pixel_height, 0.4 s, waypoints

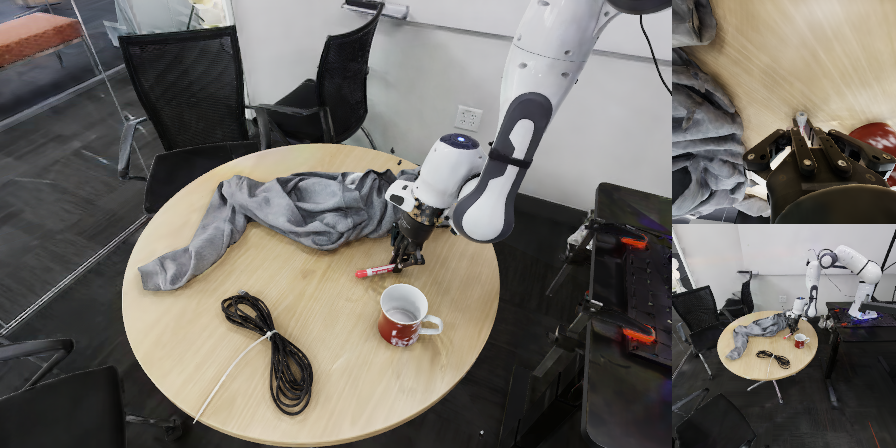R 136 738 590, -25 97 -6, 25 0 -97, 17. Camera 756, -1 71 70, 100 1 0

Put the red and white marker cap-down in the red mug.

R403242116506501474483
